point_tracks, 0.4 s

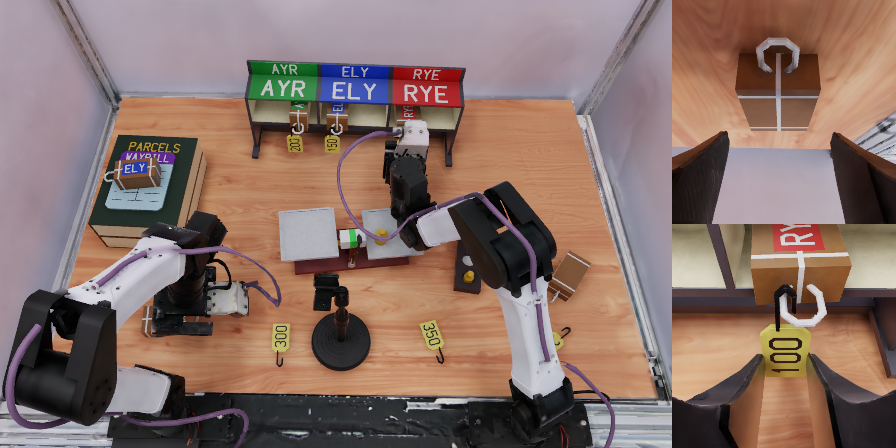R 143 -152 1123, 7 -79 61, 100 5 -5, 32. L -313 161 959, -26 51 82, 8 85 -51, 73. Camera 965, 0 -50 -86
0: (403.7, 195.2, 1.050)
1: (390.8, 152.1, 1.124)
2: (415.2, 153.1, 1.122)
10: (163.5, 284.8, 0.861)
11: (161.4, 337.3, 0.935)
12: (165.8, 288.9, 0.983)

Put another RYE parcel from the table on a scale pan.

0: (403.6, 197.5, 1.042)
1: (387.3, 154.0, 1.117)
2: (418.4, 155.3, 1.114)
10: (167.0, 292.7, 0.892)
11: (164.3, 343.1, 0.965)
12: (168.5, 295.9, 1.014)
